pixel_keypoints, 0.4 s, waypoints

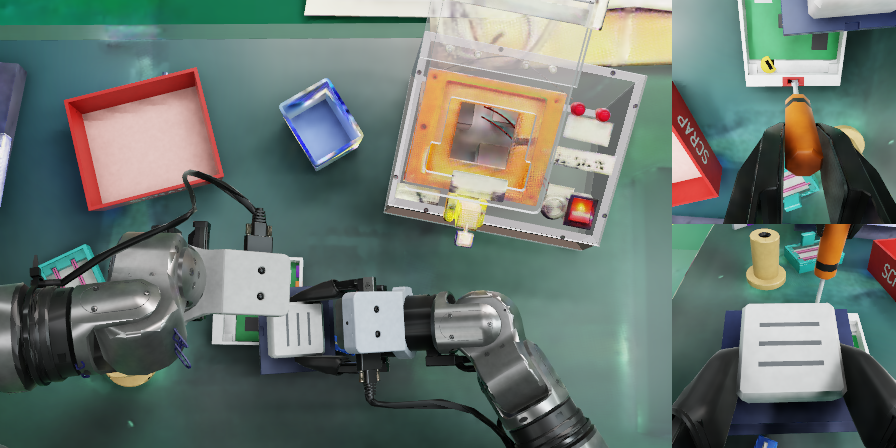R -32 97 781, -94 9 33, -5 -99 14, 50. L -120 62 749, 5 16 99, -2 99 -16, 17. Camera 859, 1 -15 -99

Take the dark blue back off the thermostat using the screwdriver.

R656724487541778513534735506 L332585493366620496367586492
